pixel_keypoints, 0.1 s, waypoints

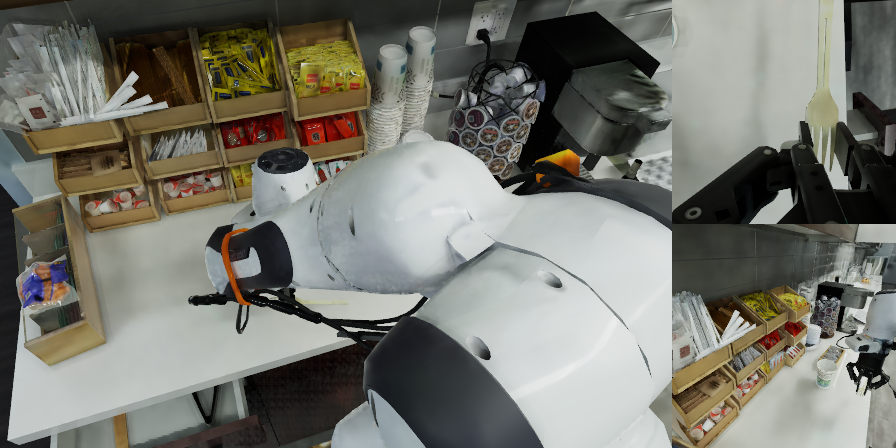R -94 141 868, -6 66 75, 14 75 -65, 22. Camera 904, 1 -61 -79

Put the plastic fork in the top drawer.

R428558481425610472429624490
